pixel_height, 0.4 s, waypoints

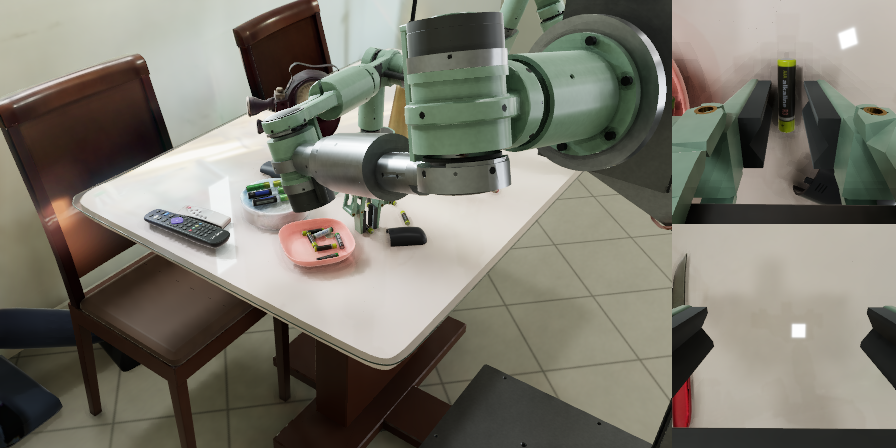R 319 660 1484, -22 96 15, 59 1 80, 75. L 65 761 1145, 0 100 0, 85 0 53, 19. Camera 777, 0 55 83, 100 0 0

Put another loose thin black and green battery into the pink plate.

R472107116500500500500 L367223016500500500481
